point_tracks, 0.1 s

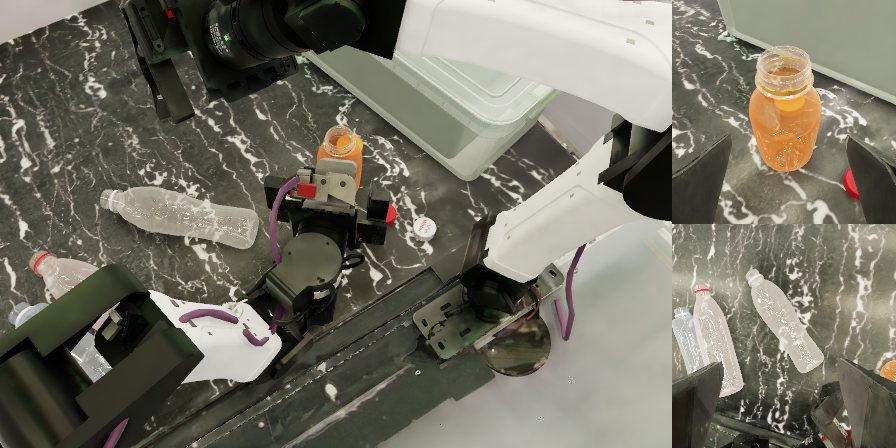R -134 -134 567, -64 -6 77, 70 -47 55, 87. L 0 -52 740, 16 -87 47, 99 14 -7, 87. Camera 705, 0 -47 -88
0: (267.2, 71.4, 0.476)
1: (153.7, 107.7, 0.538)
2: (242.9, 71.3, 0.596)
10: (319.7, 267.5, 0.684)
11: (376.9, 189.0, 0.736)
12: (295.3, 177.7, 0.744)

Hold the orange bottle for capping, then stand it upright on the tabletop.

10: (319.9, 265.4, 0.684)
11: (377.7, 186.7, 0.734)
12: (296.0, 175.2, 0.743)
